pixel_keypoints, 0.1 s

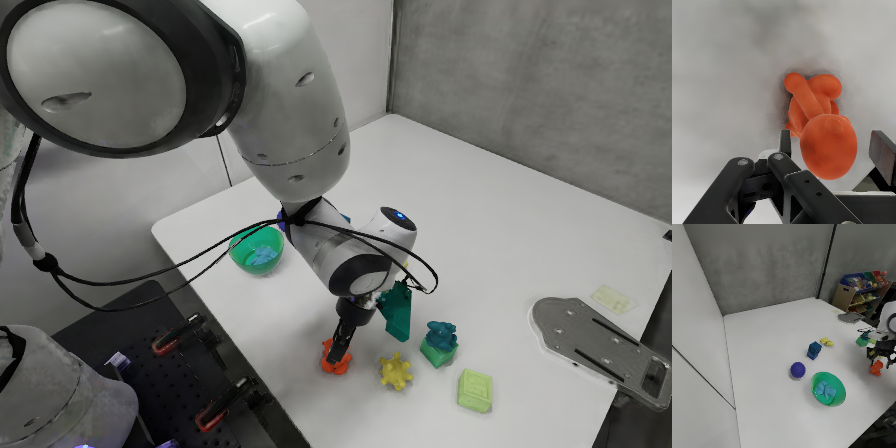R -1 266 714, -30 81 50, -25 44 -86, 61. Camera 737, -2 -73 -68

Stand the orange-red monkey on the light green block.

R519630507503675484497697532
